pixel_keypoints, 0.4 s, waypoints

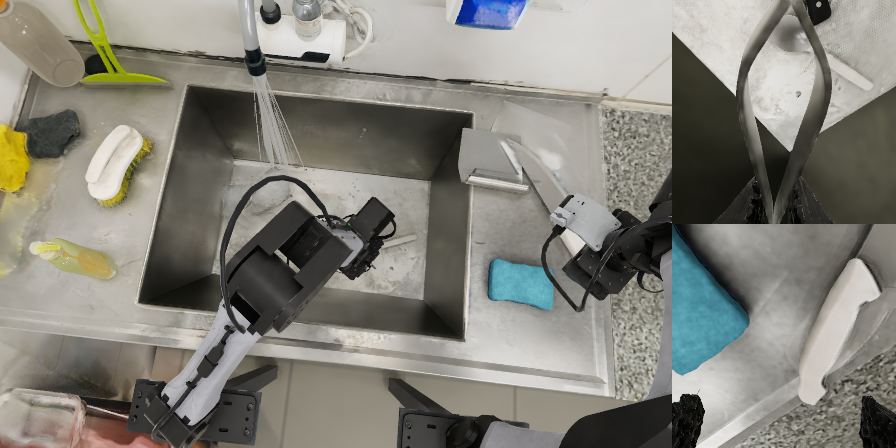R 395 53 670, 10 17 98, 69 -72 6, 76. L 61 73 960, 22 19 96, 65 -76 0, 14. Camera 1153, 0 -25 -97

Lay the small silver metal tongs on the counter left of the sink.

R803529578734554572782515561 L460546322474549350469564347
